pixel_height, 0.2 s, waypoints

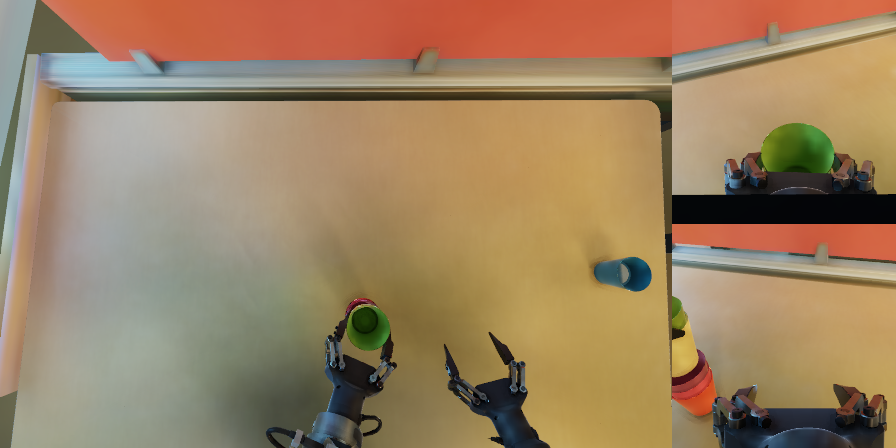R 242 632 -148, -18 65 74, 97 0 25, 88. L 54 603 -109, 30 64 71, 92 0 -38, 75. Camera 808, -1 99 11, 100 1 0

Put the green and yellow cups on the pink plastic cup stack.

R470341178500500500501 L368322193499500500459
